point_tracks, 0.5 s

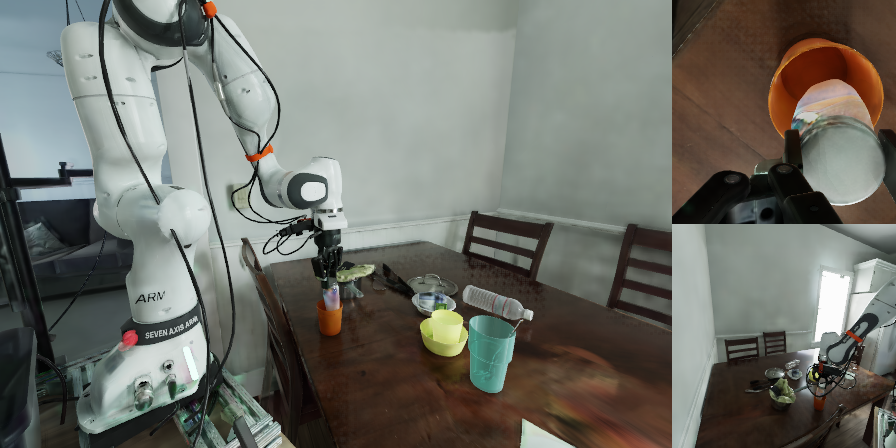R -20 167 779, 3 98 20, 46 -19 87, 42. Camera 485, -3 -98 -21
0: (327.7, 241.7, 0.755)
1: (323.6, 286.3, 0.752)
2: (334.2, 278.2, 0.806)

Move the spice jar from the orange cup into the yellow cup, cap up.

0: (345.1, 212.3, 0.713)
1: (344.2, 257.0, 0.729)
2: (347.8, 254.5, 0.748)
